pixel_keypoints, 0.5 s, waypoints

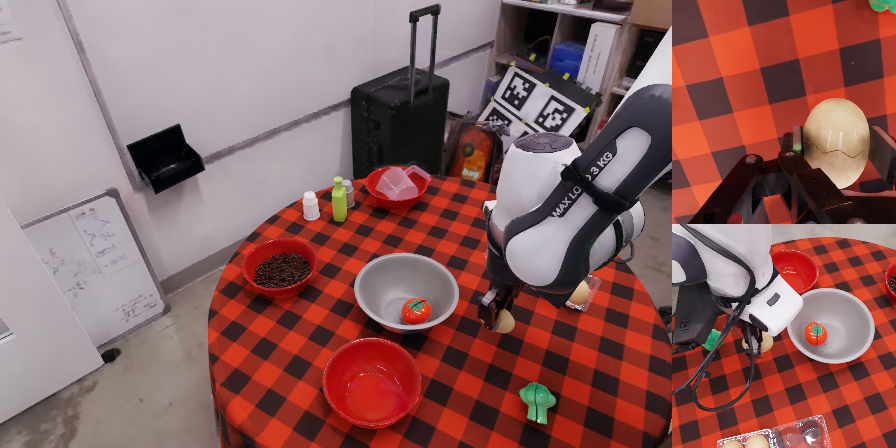R 278 161 783, 5 78 62, -72 46 -52, 45. Camera 718, -5 -78 -62

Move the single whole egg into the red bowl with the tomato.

R563616394565685392555699417
